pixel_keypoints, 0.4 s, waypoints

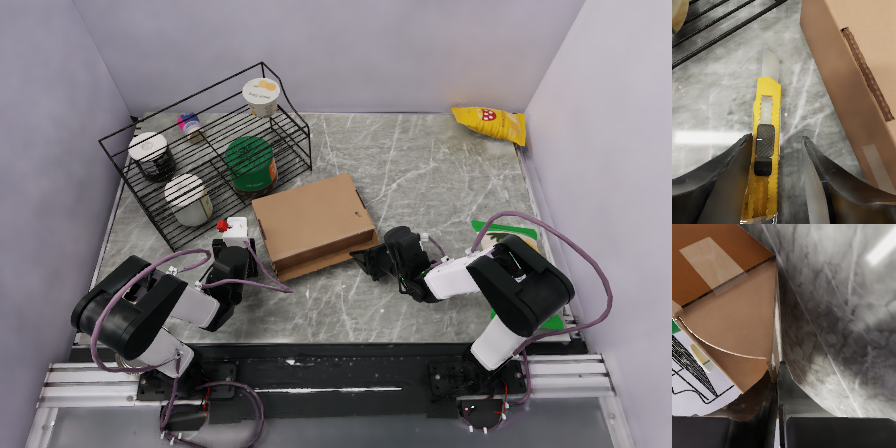R 51 72 1045, -45 -23 86, 21 91 35, 2. L -230 67 1045, -6 -57 82, 100 -3 6, 41. Camera 963, 2 -51 -86

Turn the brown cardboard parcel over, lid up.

R550560477527549492529558486 L396597473416551484386551480
